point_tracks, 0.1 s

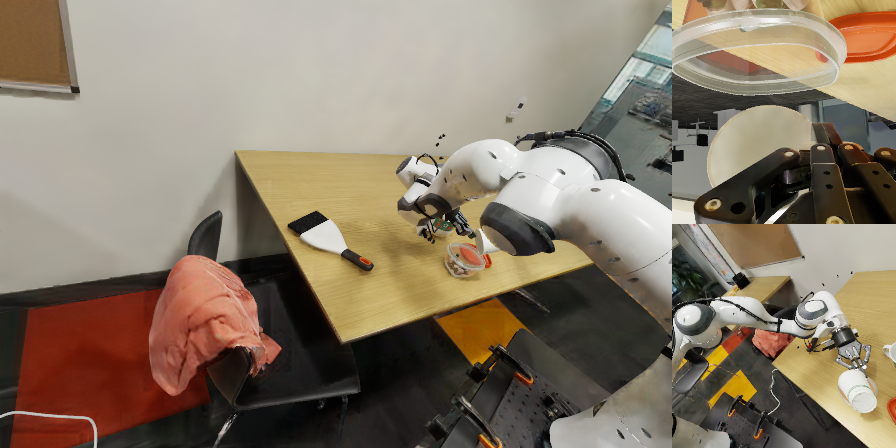R 442 34 1134, 71 61 36, 10 -59 80, 3. Camera 671, 28 -77 -57
0: (449.3, 211.7, 1.091)
1: (471.9, 236.5, 1.125)
2: (470.5, 232.2, 1.143)

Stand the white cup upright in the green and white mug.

0: (458.1, 196.6, 1.086)
1: (472.8, 225.7, 1.131)
2: (471.8, 222.0, 1.147)
